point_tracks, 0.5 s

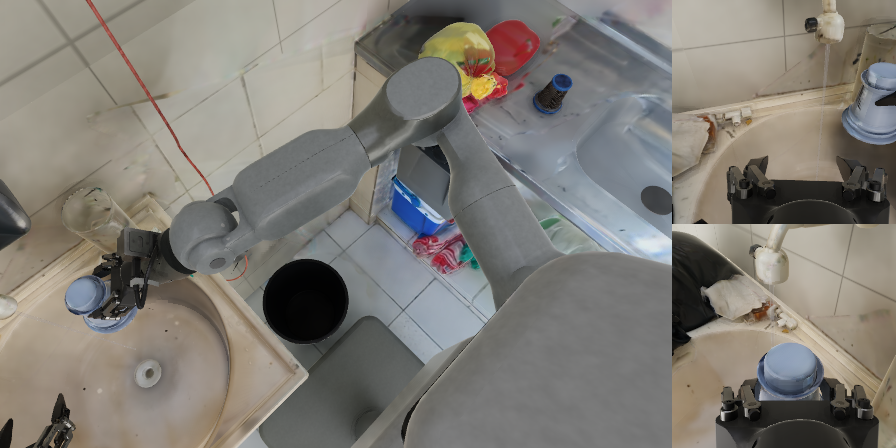R -423 127 741, -80 38 47, -20 -90 38, 65. L -473 294 672, -39 -44 81, 88 -43 18, 79. Camera 871, 0 -39 -92
0: (132.0, 275.3, 0.684)
1: (92.2, 321.7, 0.725)
2: (93.0, 274.1, 0.757)
10: (19.2, 481.3, 0.574)
11: (67.1, 394.6, 0.681)
12: (3.5, 426.9, 0.662)

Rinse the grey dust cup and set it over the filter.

0: (177.1, 250.4, 0.682)
1: (133.9, 284.9, 0.732)
2: (134.2, 260.7, 0.748)
10: (19.4, 481.4, 0.574)
11: (67.7, 394.4, 0.681)
12: (3.3, 427.1, 0.662)
